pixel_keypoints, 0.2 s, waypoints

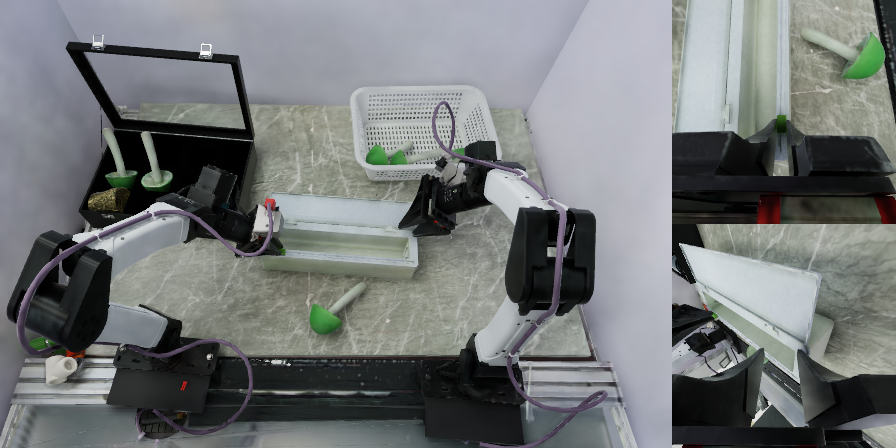R 162 4 967, -67 20 71, 72 40 57, 41. L -123 51 937, 83 30 48, -7 90 -44, 12. Camera 939, 2 -50 -87

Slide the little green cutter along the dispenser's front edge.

R621488508565497510586515511 L410498502462531504463518499
